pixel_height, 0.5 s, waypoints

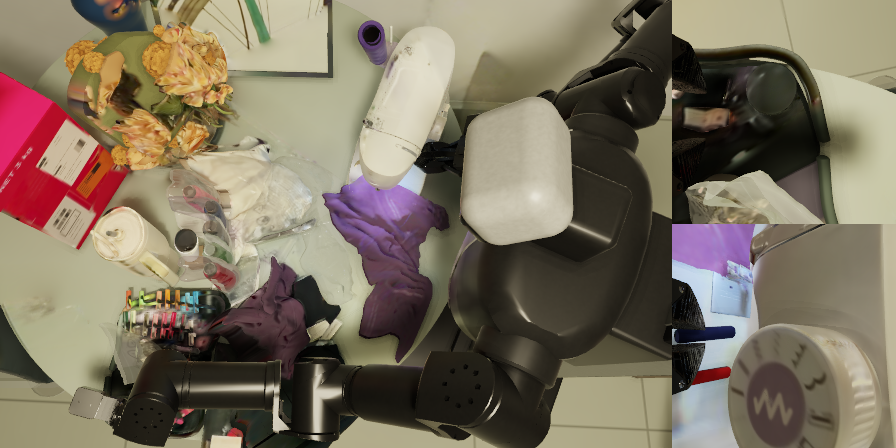R 183 1139 496, -76 60 23, 29 0 96, 9. L -396 1202 -46, -30 95 8, 28 0 96, 35. Camera 1258, 0 96 28, 100 0 0

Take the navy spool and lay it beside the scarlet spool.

R415159111500500500491 L151404042500500500501
